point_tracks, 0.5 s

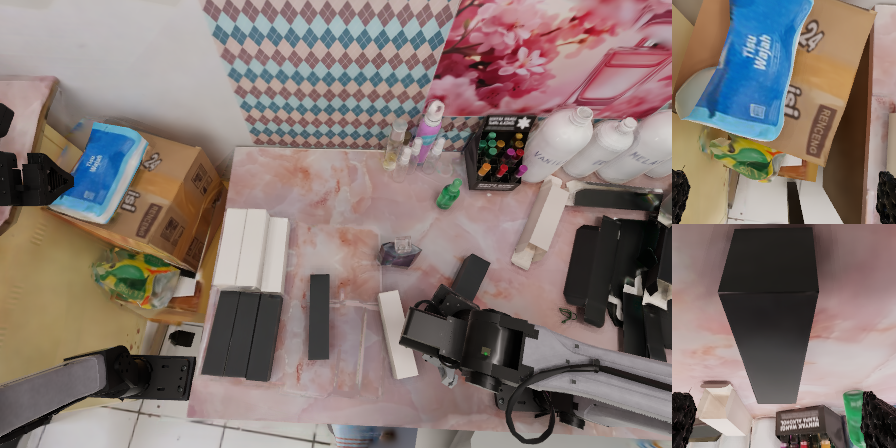R 236 156 619, 27 -10 96, -85 -49 19, 83. L -442 -63 486, 1 -11 99, 100 0 -1, 94. Camera 725, -1 -36 -93
0: (469.8, 334.3, 0.504)
1: (488.2, 322.7, 0.610)
2: (437.3, 293.1, 0.629)
10: (-65.3, 178.7, 0.366)
11: (72.9, 181.0, 0.485)
12: (-4.0, 181.5, 0.486)

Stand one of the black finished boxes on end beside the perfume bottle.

0: (462.7, 325.7, 0.538)
1: (478.8, 314.8, 0.644)
2: (435.3, 289.6, 0.662)
10: (-65.3, 178.7, 0.366)
11: (72.9, 181.0, 0.485)
12: (-3.9, 181.5, 0.486)
